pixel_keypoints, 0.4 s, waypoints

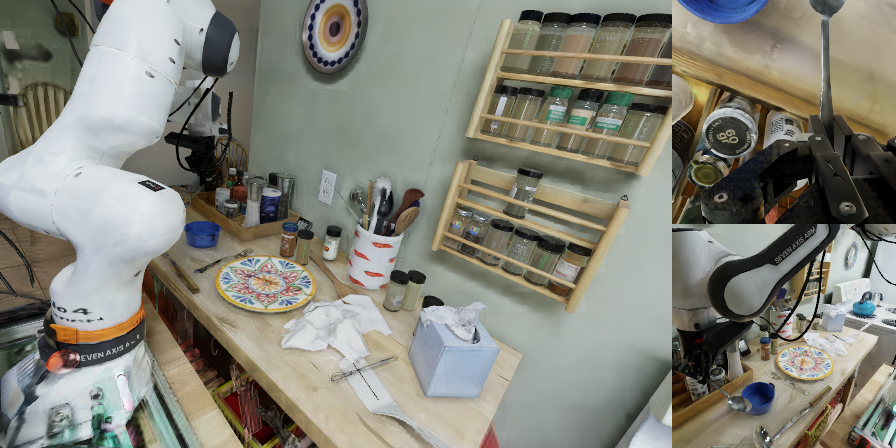R -449 -140 1124, -14 88 46, -94 -26 21, 13. Camera 521, 18 -91 -37

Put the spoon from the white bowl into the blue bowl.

R381399457387450471382449468
